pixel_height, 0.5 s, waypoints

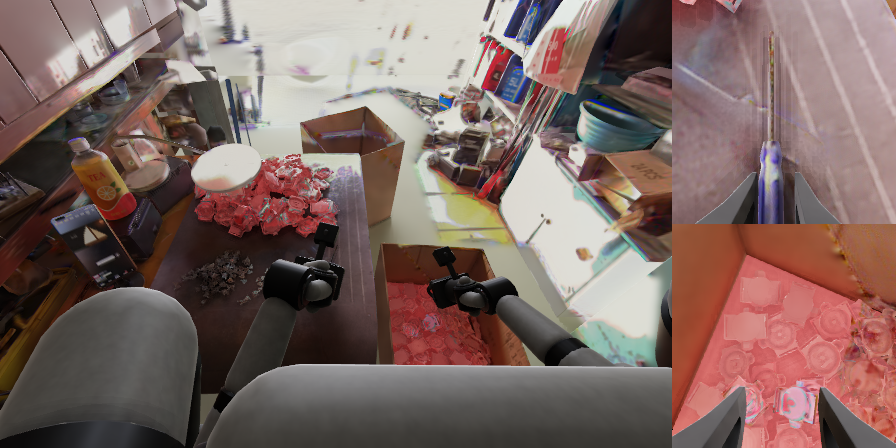R 282 723 449, -19 81 55, 94 0 33, 37. L -18 570 388, 20 78 60, 95 -1 -30, 20. Base. Camera 969, 1 72 69, 100 -1 0

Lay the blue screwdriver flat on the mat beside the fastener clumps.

R436289246500500500501 L326274401501501500480 B500500500
